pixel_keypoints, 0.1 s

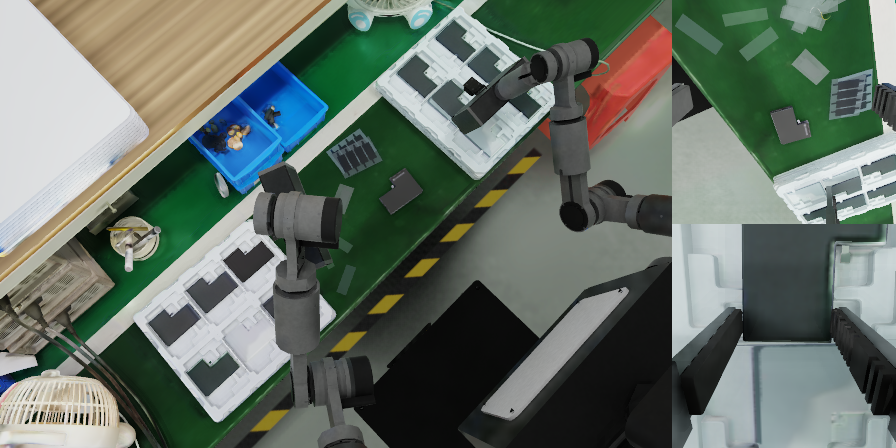R 280 -241 1223, -19 5 98, 73 -66 18, 43. L -40 -3 973, 14 3 99, -38 -92 8, 86. Camera 1187, 0 -25 -97

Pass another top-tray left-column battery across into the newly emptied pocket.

R654311491621344493637321491 L473480490468454493487536490
